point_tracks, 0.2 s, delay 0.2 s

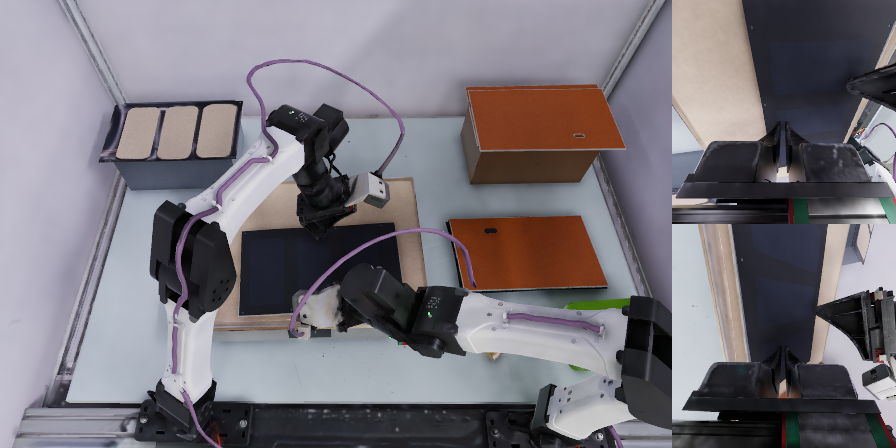R 28 100 868, -51 -15 84, -6 -98 -21, 5. L -26 15 922, 34 62 71, 1 75 -66, 5. Camera 937, -2 -54 -84
0: (394.5, 301.3, 0.766)
1: (352.5, 288.5, 0.870)
2: (351.7, 275.0, 0.865)
10: (296.1, 188.5, 0.837)
11: (321.9, 237.3, 0.914)
12: (322.0, 227.1, 0.930)

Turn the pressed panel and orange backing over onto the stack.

0: (397.4, 303.4, 0.735)
1: (351.7, 291.9, 0.839)
2: (352.0, 269.3, 0.830)
10: (298.5, 181.1, 0.830)
11: (324.2, 242.7, 0.888)
12: (324.2, 210.9, 0.940)
